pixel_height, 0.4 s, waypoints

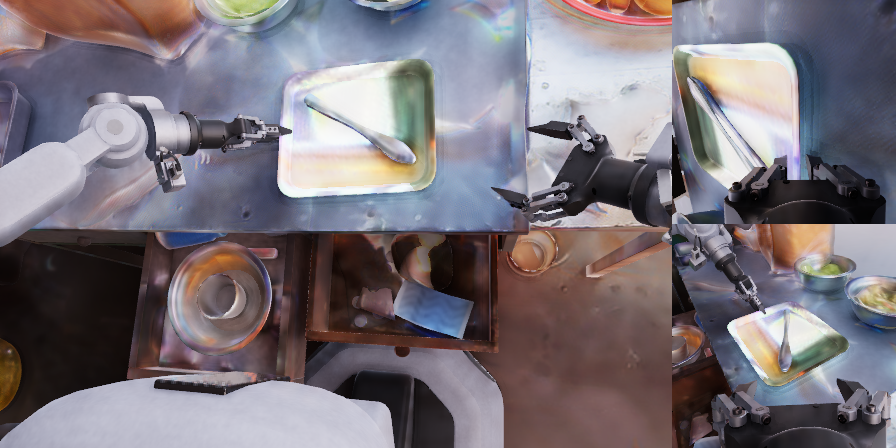R 59 663 234, -68 57 46, 56 0 83, 90. L -313 827 379, 63 74 25, -76 64 2, 21. Camera 1059, -25 94 23, 97 25 0

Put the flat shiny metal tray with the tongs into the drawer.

R513159397499500499499 L286132232500500500501
